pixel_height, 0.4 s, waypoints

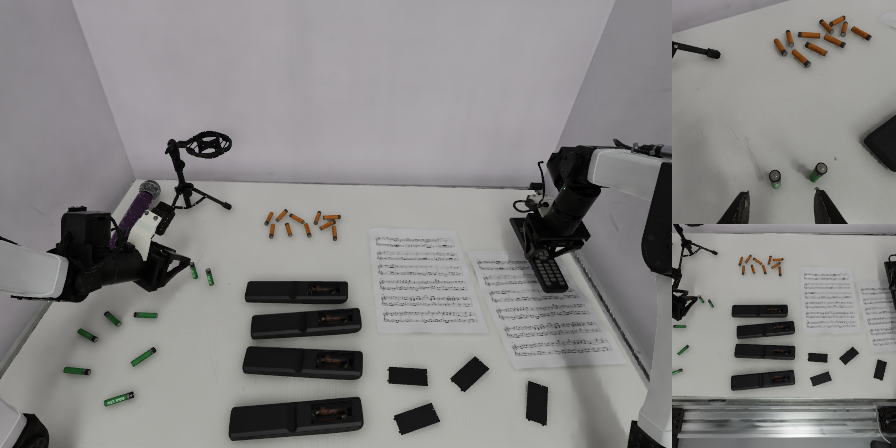R 438 608 622, 0 99 14, -100 1 -5, 48. L -299 582 570, 48 54 70, 83 -1 -56, 41. Camera 670, 1 65 76, 100 -2 0

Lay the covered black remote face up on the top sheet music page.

R542264046492502500488 L171268069502502502499
